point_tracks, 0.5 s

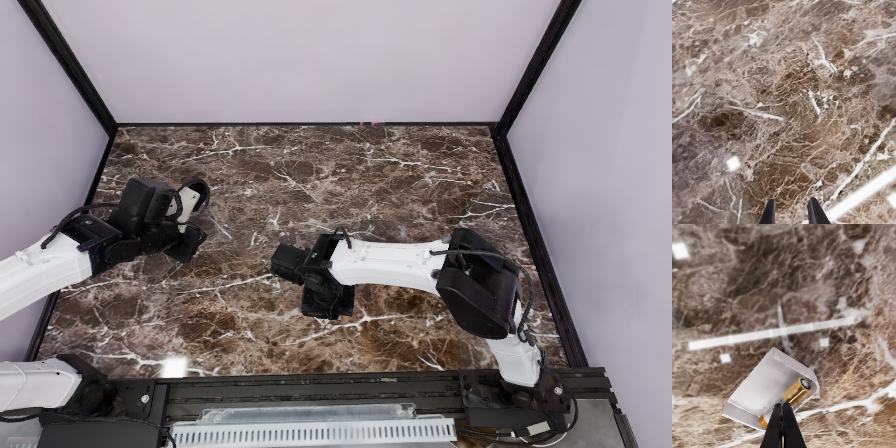R -15 192 838, 1 55 84, 99 8 -7, 0. L -284 24 803, 25 0 97, 88 42 -23, 21. Camera 838, 2 -52 -85
0: (327.5, 290.7, 0.738)
1: (324.6, 312.6, 0.839)
2: (333.8, 313.5, 0.837)
10: (157.6, 238.0, 0.687)
11: (206.1, 239.9, 0.798)
12: (190.4, 231.6, 0.807)

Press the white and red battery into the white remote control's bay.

0: (323.8, 286.6, 0.743)
1: (319.9, 308.0, 0.845)
2: (329.0, 309.1, 0.844)
10: (157.5, 237.9, 0.687)
11: (205.9, 239.8, 0.798)
12: (190.4, 231.6, 0.807)
